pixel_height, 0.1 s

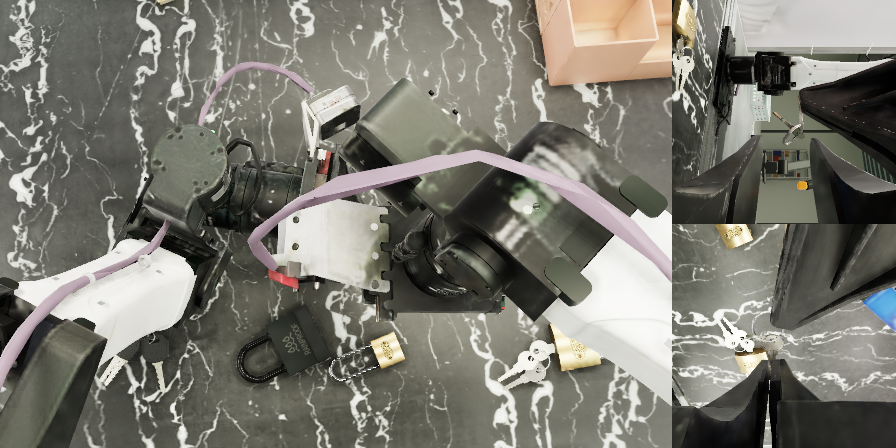R 93 595 98, -19 98 -1, -1 1 100, 3. L 55 619 116, 99 0 -16, 1 -100 2, 29. Camera 750, 1 97 24, 100 -1 0

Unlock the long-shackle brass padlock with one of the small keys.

R447282156500500500497 L407266131500499500501
